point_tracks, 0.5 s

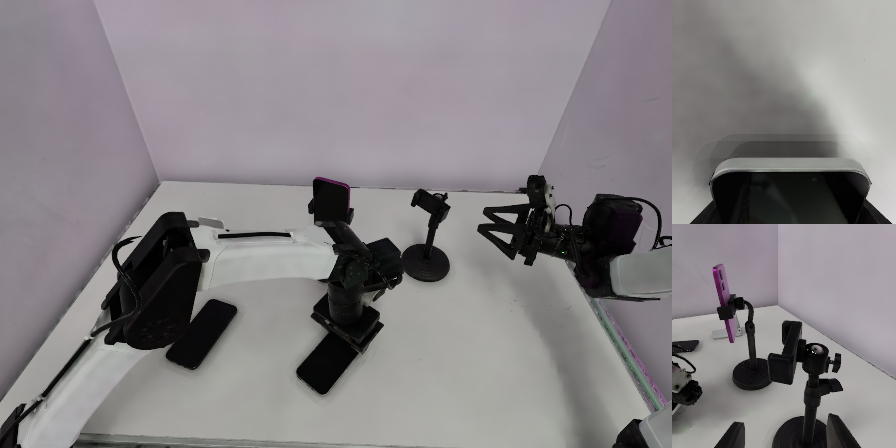R 281 -3 688, -87 -28 41, 49 -56 67, 47. L 21 215 705, 4 73 68, 78 41 -48, 71. Camera 645, 1 -76 -65
0: (560.5, 241.6, 0.639)
1: (484.0, 232.9, 0.665)
2: (491.8, 212.5, 0.710)
10: (345.6, 300.2, 0.622)
11: (366.9, 351.2, 0.683)
12: (328.7, 324.5, 0.727)

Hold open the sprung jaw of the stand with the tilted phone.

0: (560.5, 241.6, 0.639)
1: (483.9, 232.9, 0.665)
2: (491.9, 212.4, 0.711)
10: (338.9, 305.1, 0.629)
11: (347.5, 352.0, 0.695)
12: (326.5, 337.6, 0.717)
